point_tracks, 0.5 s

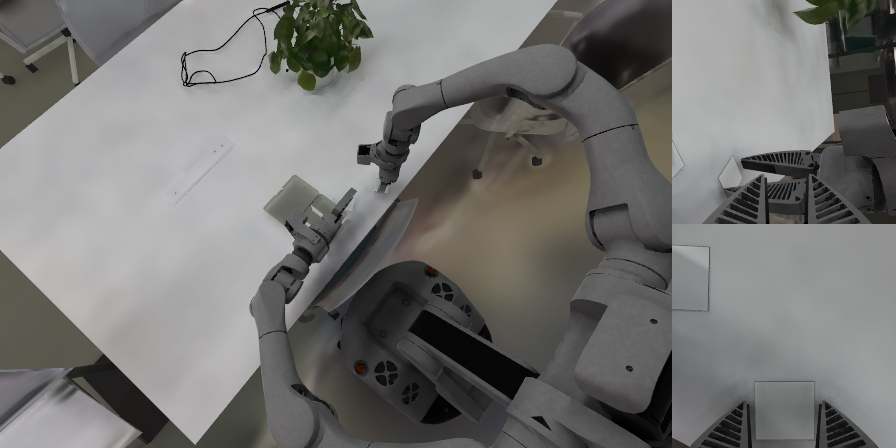R 152 -135 1160, -1 29 96, 17 -94 29, 50. L 41 -83 1023, 52 -68 52, 26 -46 -85, 28. Camera 1093, 0 -29 -96
0: (387.0, 167.3, 1.045)
1: (380.3, 193.0, 1.150)
2: (383.0, 173.9, 1.170)
10: (328.3, 223.5, 0.960)
11: (352.4, 191.5, 1.003)
12: (347.6, 200.1, 1.044)

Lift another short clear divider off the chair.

0: (387.1, 167.7, 1.048)
1: (380.5, 193.3, 1.153)
2: (383.2, 174.1, 1.173)
10: (328.5, 223.2, 0.959)
11: (352.7, 190.8, 1.000)
12: (347.8, 199.7, 1.043)
